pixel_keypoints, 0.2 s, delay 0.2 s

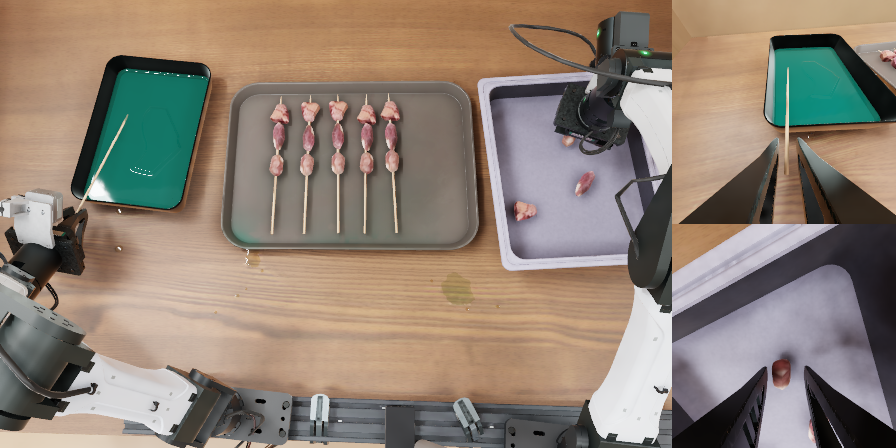R 390 -151 922, 10 11 99, 93 34 -13, 38. L -406 -12 888, 18 -63 75, 98 16 -9, 19. Camera 880, -4 -30 -95

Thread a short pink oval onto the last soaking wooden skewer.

R760333510719360508751377508 L198568501257492500230485501
